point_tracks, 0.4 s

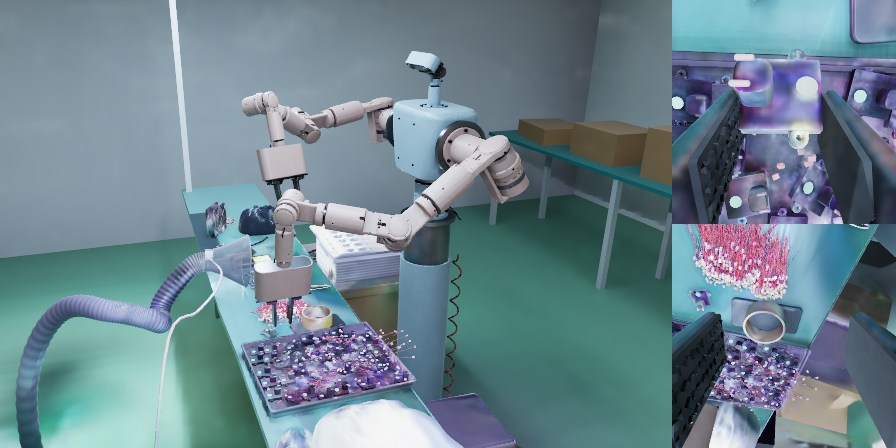R -142 -59 1838, 18 98 9, 81 -20 55, 55. L -147 259 1607, -7 86 51, 93 -12 33, 34. Camera 891, 0 -94 -34
0: (283.2, 166.8, 1.827)
1: (279.9, 207.2, 1.817)
2: (300.5, 202.8, 1.859)
10: (283.1, 283.6, 1.546)
11: (291.5, 317.5, 1.616)
12: (272.4, 321.0, 1.598)

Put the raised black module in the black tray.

0: (283.1, 166.8, 1.827)
1: (279.8, 207.2, 1.817)
2: (300.6, 202.8, 1.859)
10: (285.5, 295.6, 1.518)
11: (288.6, 331.0, 1.581)
12: (281.4, 332.4, 1.575)
